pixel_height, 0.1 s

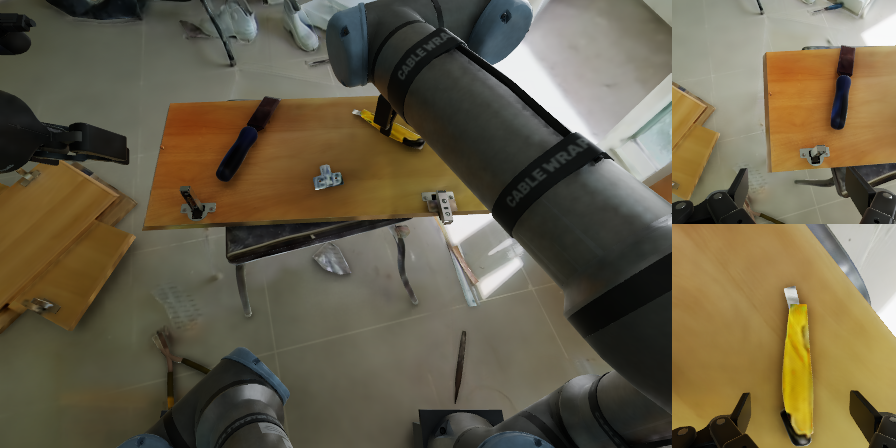R 127 511 489, 1 100 0, 60 0 80, 87. L -304 352 271, 3 89 46, 100 -3 -1, 87. Camera 1027, 1 89 45, 100 -1 0

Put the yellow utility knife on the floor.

R396120515500499500500
